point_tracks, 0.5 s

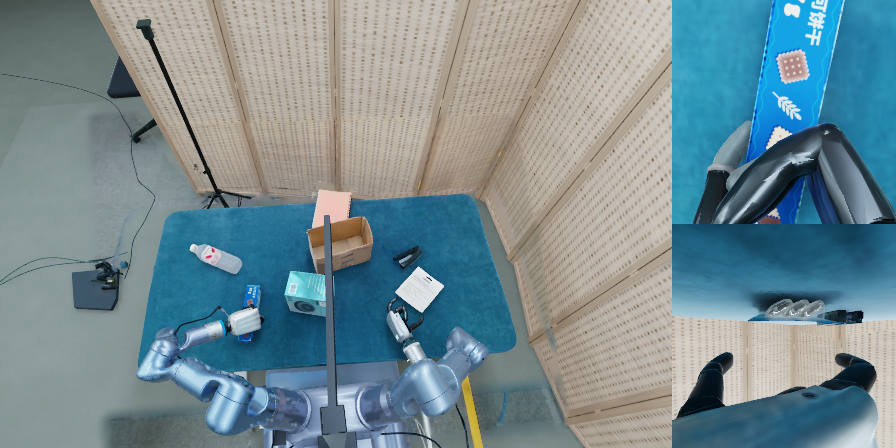R 259 298 1352, 59 -47 66, -79 -51 33, 99, tips 10 72 135, 5 156 140, -8 83 87, -26 81 81, -40 82 67. L -316 339 1391, -14 25 96, 98 -8 16, 41, tips 16 97 112, 33 130 134, 33 87 88, 41 86 64, 54 83 52. Camera 1383, -1 -54 -84
0: (392.4, 330.3, 1.273)
1: (423.5, 318.1, 1.333)
2: (394.8, 298.4, 1.372)
3: (0.010, 0.072, 0.135)
4: (0.005, 0.156, 0.140)
5: (-0.008, 0.083, 0.087)
6: (-0.026, 0.081, 0.081)
7: (-0.040, 0.082, 0.067)
10: (246.4, 316.4, 1.276)
11: (257.8, 316.0, 1.396)
12: (240.7, 318.0, 1.386)
13: (0.016, 0.097, 0.112)
14: (0.033, 0.130, 0.134)
15: (0.033, 0.087, 0.088)
16: (0.041, 0.086, 0.064)
17: (0.054, 0.083, 0.052)

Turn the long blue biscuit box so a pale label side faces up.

0: (392.5, 330.3, 1.274)
1: (424.1, 318.4, 1.332)
2: (394.3, 298.1, 1.373)
4: (0.005, 0.155, 0.141)
10: (243.4, 319.6, 1.232)
11: (248.1, 319.6, 1.350)
12: (237.3, 325.0, 1.335)
